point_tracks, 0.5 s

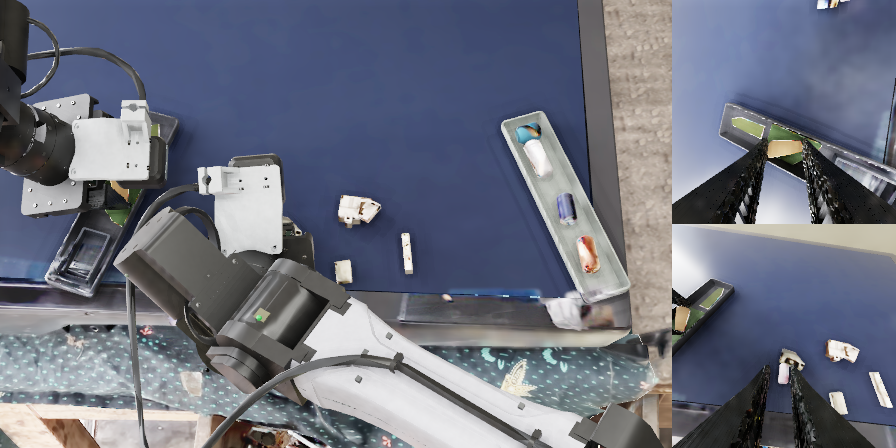R -64 11 915, 3 -38 92, 100 -7 -6, 23. L -202 -38 966, 43 24 87, -1 96 -26, 39. Camera 940, -5 -50 -87
0: (247.7, 297.1, 0.804)
1: (238.6, 237.7, 0.916)
2: (287.5, 234.4, 0.913)
10: (29.3, 142.9, 0.862)
11: (116.1, 213.5, 0.958)
12: (120.4, 153.0, 0.974)

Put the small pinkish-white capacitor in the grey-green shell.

0: (248.3, 307.0, 0.824)
1: (243.0, 250.9, 0.938)
2: (290.2, 246.8, 0.934)
10: (29.4, 142.8, 0.862)
11: (116.3, 211.5, 0.959)
12: (120.3, 154.9, 0.973)
